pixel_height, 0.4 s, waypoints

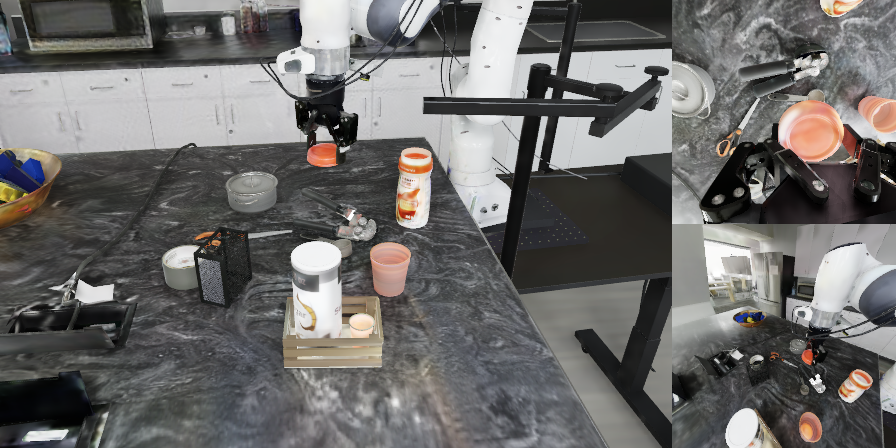R -22 473 1064, -1 100 1, 74 1 -67, 74. Camera 685, 0 51 86, 100 1 0

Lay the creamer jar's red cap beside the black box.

R284237063499527500460
